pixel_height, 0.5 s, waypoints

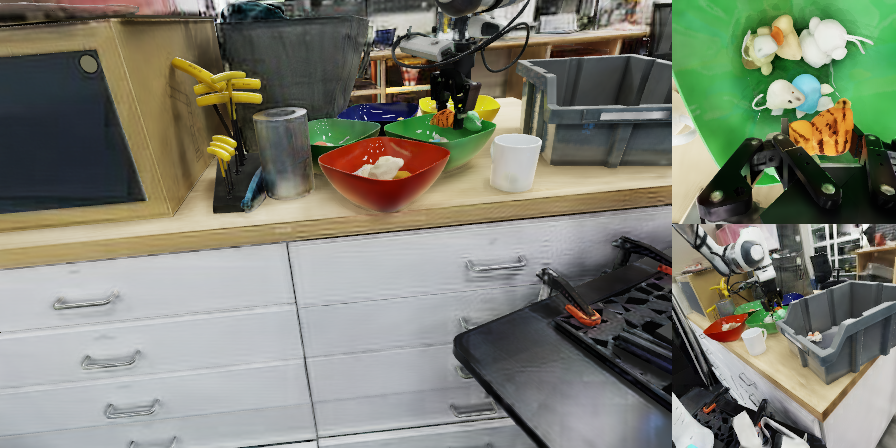R 236 222 843, -2 100 7, -36 -7 93, 56. Camera 305, -4 48 88, 100 7 0

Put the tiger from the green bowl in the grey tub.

R448119089501497501460
